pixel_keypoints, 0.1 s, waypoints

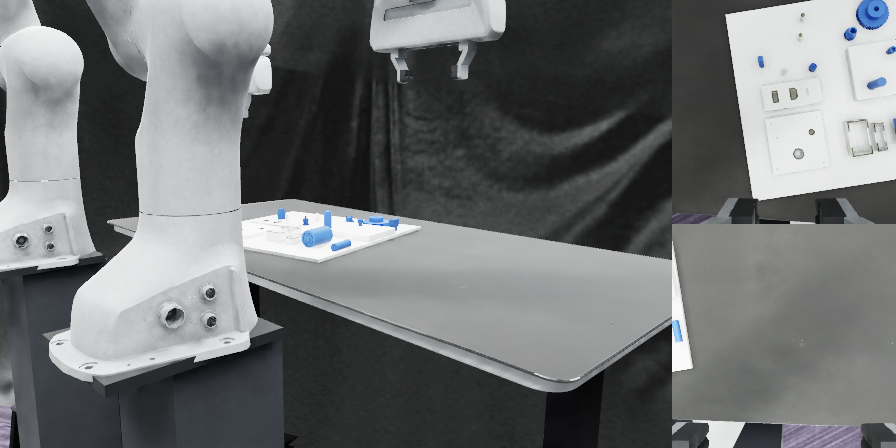R 131 -208 759, 1 98 19, 70 13 -71, 78. L -211 -236 1170, 2 98 19, 71 12 -69, 28. Camera 235, 0 -98 -18

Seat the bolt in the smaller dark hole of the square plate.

R625142467593284465657275464 L425275505432361503421362500
